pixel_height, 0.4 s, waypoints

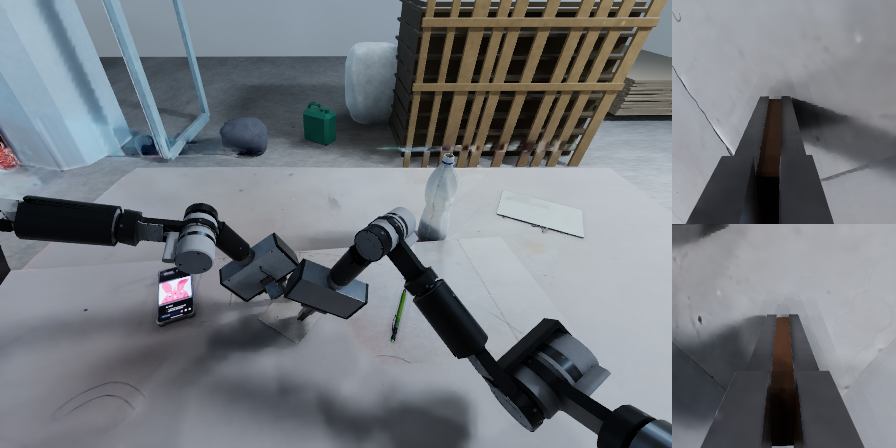R -73 604 422, -45 88 16, 89 46 -5, 0. L -103 605 478, 46 88 13, -83 47 -30, 0. Base. Head 0 39. Camera 621, 0 63 77, 100 0 0

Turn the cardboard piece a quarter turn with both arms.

R304314017502495499500 L290295016497494500500 B500500500 E500500
